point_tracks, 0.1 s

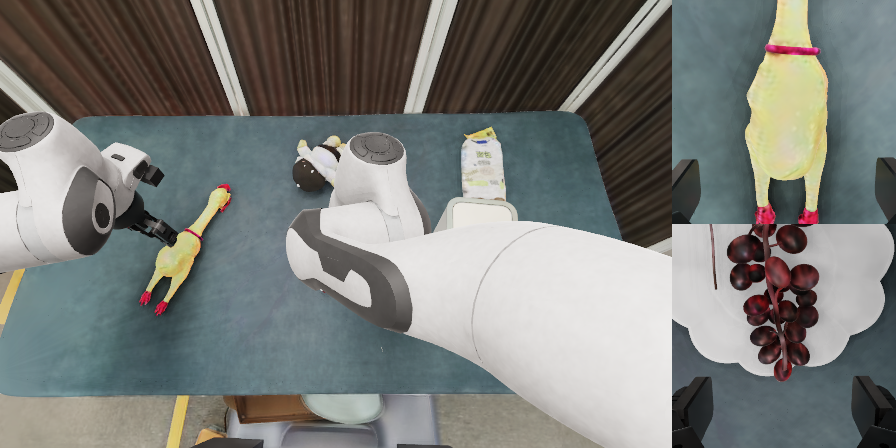R 8 74 752, -13 52 84, 72 64 -29, 68. L -360 18 742, 1 39 92, 92 36 -16, 85. Camera 845, -1 -39 -92
0: (350.0, 230.9, 0.650)
1: (324.5, 247.1, 0.764)
2: (356.5, 276.7, 0.739)
10: (118.9, 206.9, 0.632)
11: (174.8, 243.1, 0.734)
12: (129.7, 223.7, 0.751)

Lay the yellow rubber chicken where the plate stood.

0: (350.0, 230.8, 0.651)
1: (324.6, 247.0, 0.764)
2: (356.5, 276.6, 0.739)
10: (119.8, 206.8, 0.634)
11: (175.3, 242.9, 0.736)
12: (130.2, 223.6, 0.753)
